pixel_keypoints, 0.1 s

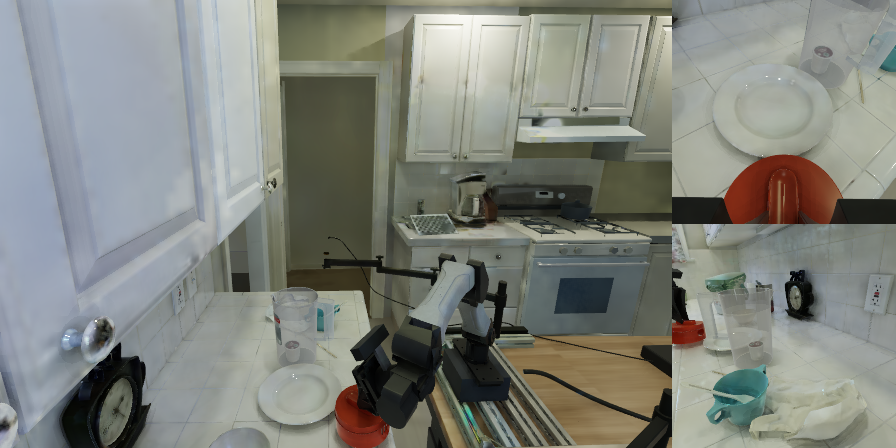R 64 389 755, -62 38 69, 62 -30 72, 23. Camera 871, 0 -97 -26

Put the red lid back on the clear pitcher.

R567703502517721487524707481
